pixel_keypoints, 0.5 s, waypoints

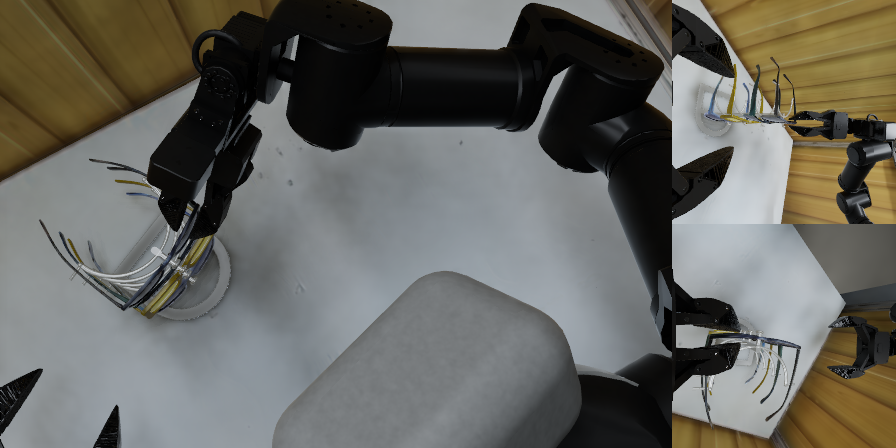R -172 4 887, -34 62 70, -89 -45 -4, 15. L -288 180 875, 40 -82 41, 90 43 -1, 91. Camera 1115, 0 -18 -98

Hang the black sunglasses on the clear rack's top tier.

R385367470375491473344468473 L189874500294769500203703500
